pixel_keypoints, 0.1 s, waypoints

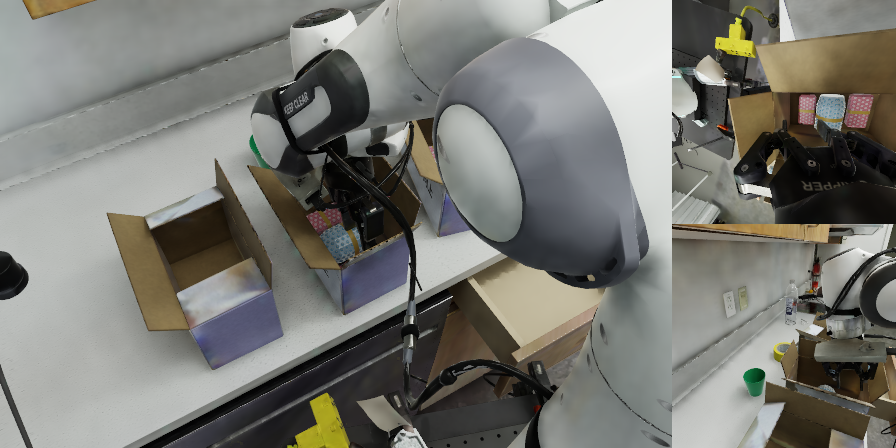R 36 16 899, 16 74 65, -46 -53 72, 56. Camera 1060, -4 -59 -81

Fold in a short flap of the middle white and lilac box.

R505359444529482448506446448
